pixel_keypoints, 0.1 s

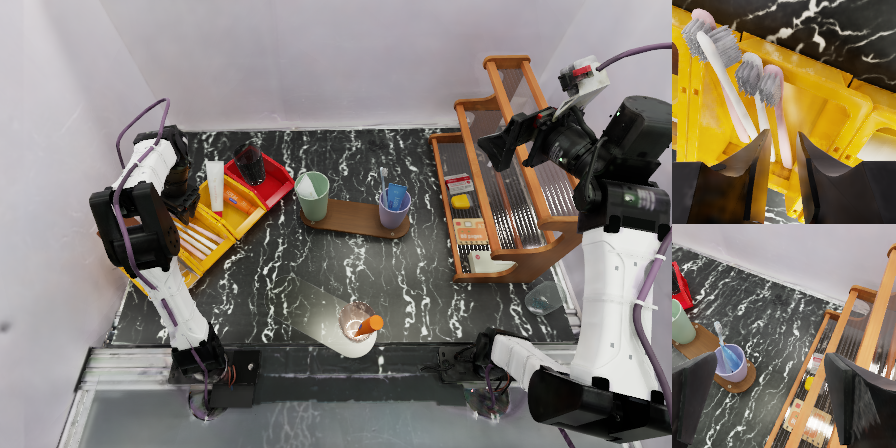R 298 -164 602, -42 -67 62, 90 -38 21, 90. L -398 -22 914, -38 53 76, 31 -70 65, 16. Camera 849, -2 -51 -86

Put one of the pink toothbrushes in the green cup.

R726418500643377499695344501 L353451513355484514346501509
